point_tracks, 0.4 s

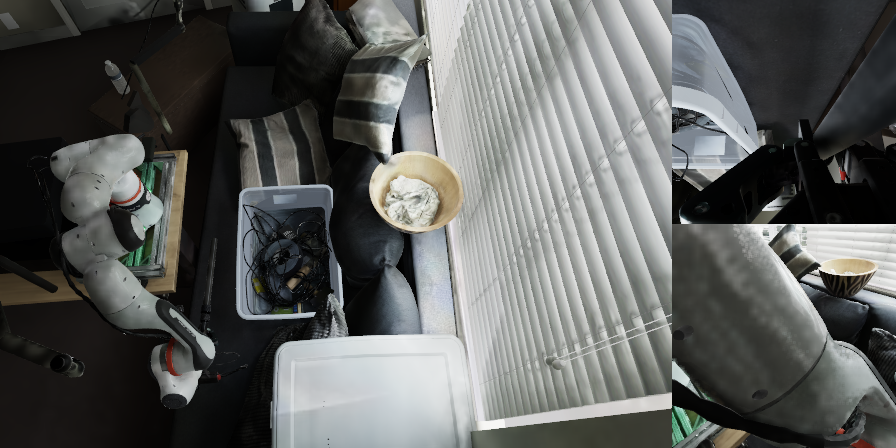R -463 365 1510, -5 -38 92, -100 2 -5, 19. Camera 1707, 0 -45 -89
0: (195.5, 350.1, 1.400)
1: (209.8, 327.8, 1.511)
2: (198.5, 328.1, 1.510)

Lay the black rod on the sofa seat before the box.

0: (203.1, 343.2, 1.510)
1: (213.2, 321.8, 1.620)
2: (207.8, 322.2, 1.619)
